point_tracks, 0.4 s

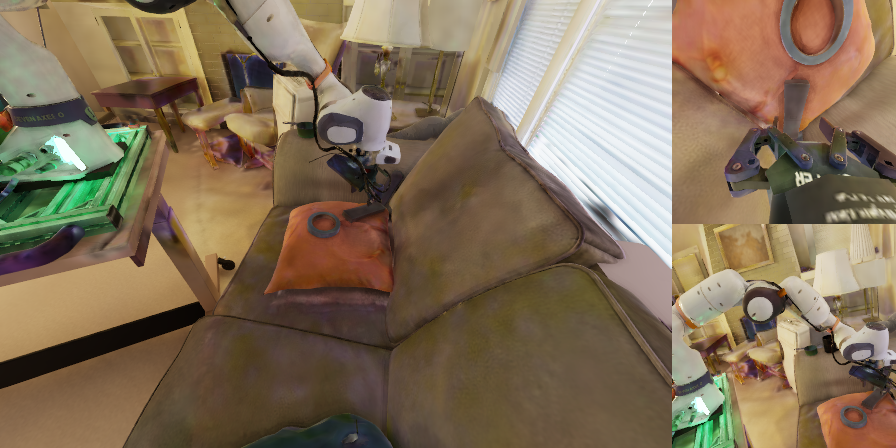R 86 -89 824, -2 61 79, -63 -62 46, 76. Camera 685, 1 -74 -68
0: (365.5, 169.6, 0.729)
1: (371.4, 206.0, 0.801)
2: (352.1, 189.7, 0.846)

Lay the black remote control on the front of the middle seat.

0: (366.3, 171.5, 0.726)
1: (371.1, 207.1, 0.804)
2: (351.8, 189.8, 0.845)
